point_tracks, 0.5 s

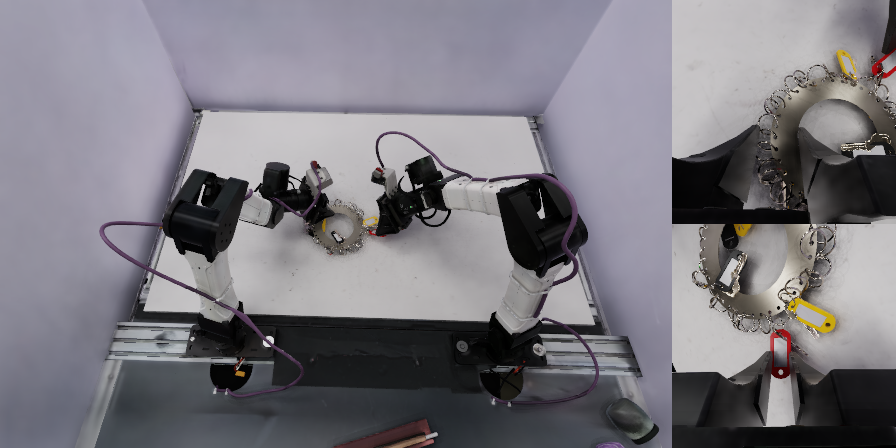R 118 12 963, -70 28 65, 49 -47 73, 20. L -22 -50 1008, 83 -12 54, 42 76 -49, 43. Camera 880, -2 -51 -86
0: (419.1, 215.4, 0.884)
1: (377.4, 232.3, 0.948)
2: (383.5, 225.0, 0.977)
10: (289.1, 209.9, 0.943)
11: (332.8, 214.4, 0.992)
12: (323.4, 197.6, 1.023)

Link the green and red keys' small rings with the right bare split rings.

0: (414.1, 216.2, 0.898)
1: (374.3, 231.5, 0.966)
2: (378.7, 226.4, 0.987)
10: (286.3, 211.1, 0.958)
11: (328.5, 215.3, 1.010)
12: (320.9, 202.2, 1.039)
